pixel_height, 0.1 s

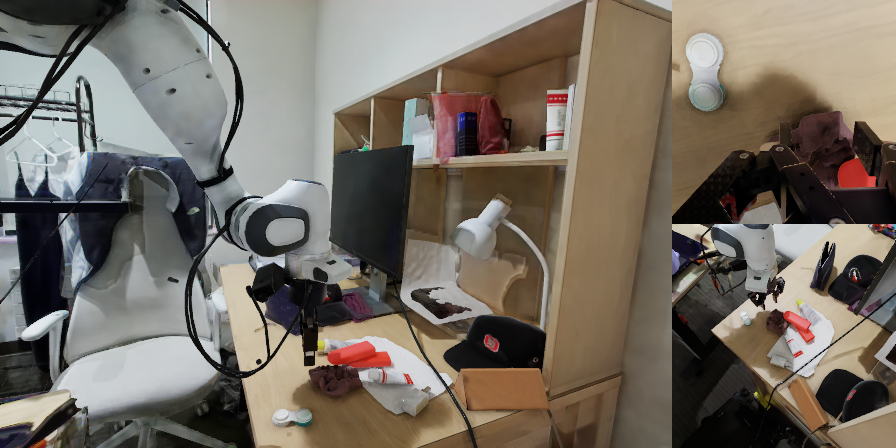R -47 354 619, 2 100 3, -14 -3 99, 49. Camera 426, 0 14 99, 100 -2 0

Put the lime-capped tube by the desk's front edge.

R317345065497498502508
